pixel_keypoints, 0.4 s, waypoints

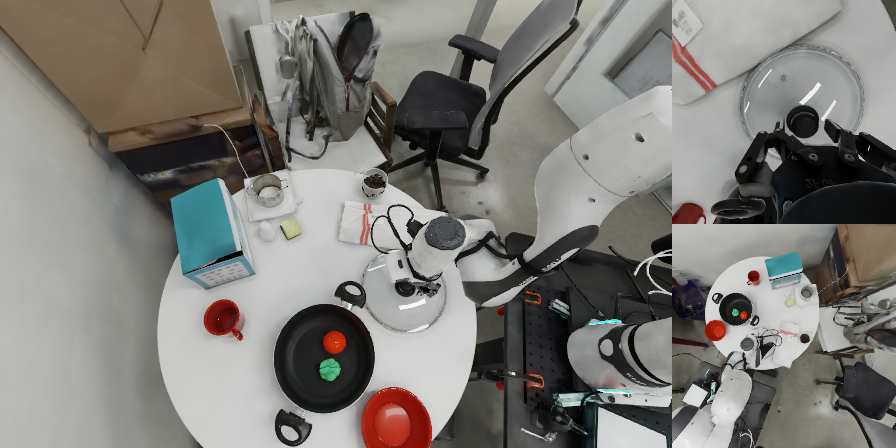R 199 172 873, -1 46 89, 82 51 -25, 72. Camera 903, 1 -46 -89

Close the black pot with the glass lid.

R580571500565587492576596509
